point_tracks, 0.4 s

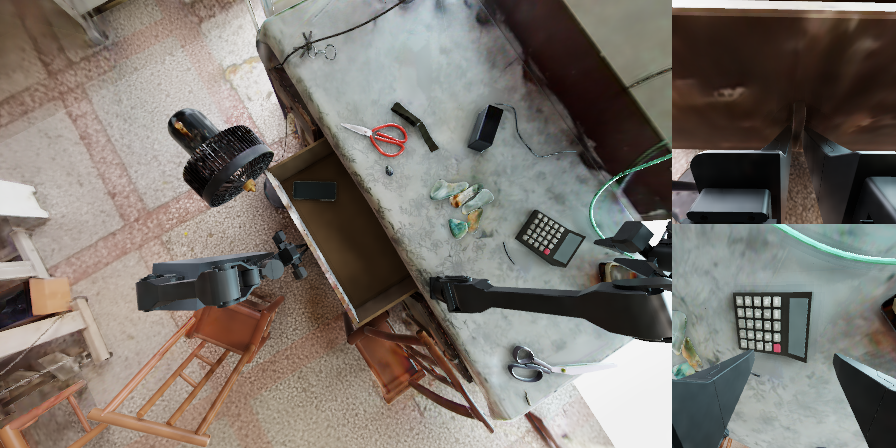R 687 70 559, -8 -4 100, 78 62 8, 71. L -114 86 842, 72 -38 59, 52 85 -8, 6. Camera 937, 1 -8 -100
0: (689.7, 261.8, 0.440)
1: (598.0, 240.8, 0.556)
2: (622.7, 262.9, 0.563)
10: (278.0, 262.0, 0.772)
11: (307.4, 249.8, 0.841)
12: (303.9, 243.7, 0.843)

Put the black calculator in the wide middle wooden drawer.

0: (681.8, 259.2, 0.454)
1: (592.6, 240.2, 0.568)
2: (615.7, 261.6, 0.578)
10: (277.7, 261.9, 0.773)
11: (306.6, 249.0, 0.844)
12: (303.9, 244.4, 0.845)
